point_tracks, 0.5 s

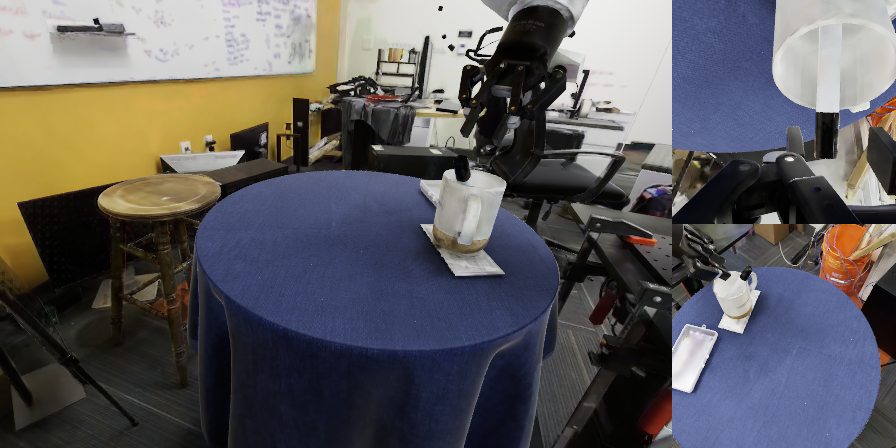R 206 -130 466, -46 89 3, 70 38 -61, 43. Camera 269, 5 -89 -45
0: (523.2, 54.7, 0.463)
1: (462.2, 127.3, 0.485)
2: (505.3, 136.7, 0.447)

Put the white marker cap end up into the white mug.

0: (549.7, -5.5, 0.440)
1: (473.0, 72.9, 0.473)
2: (550.2, 78.7, 0.410)
